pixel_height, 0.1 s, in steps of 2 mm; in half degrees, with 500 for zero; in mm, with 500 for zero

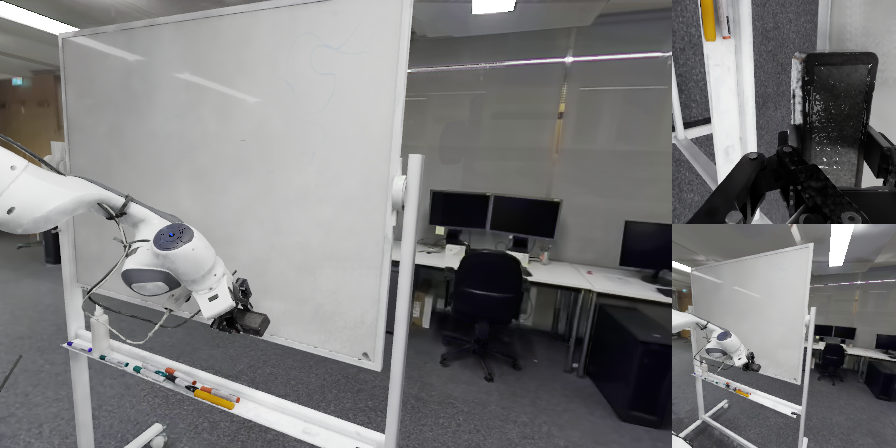R -216 406 836, 23 76 61, 29 -65 70, 49. Camera 713, 1 17 98, 100 -5 0

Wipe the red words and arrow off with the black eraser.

R248352109482501507461
